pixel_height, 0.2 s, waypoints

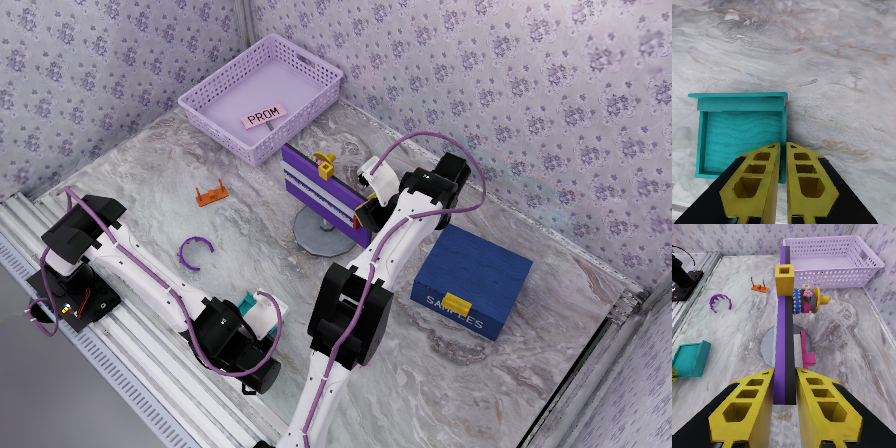R 53 880 642, -59 62 52, 67 1 74, 18. L -145 1032 440, 28 85 46, 79 6 -60, 4. Camera 1057, 0 82 57, 100 1 0

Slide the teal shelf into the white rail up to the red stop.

R366207177500500500499 L263333053502500495496
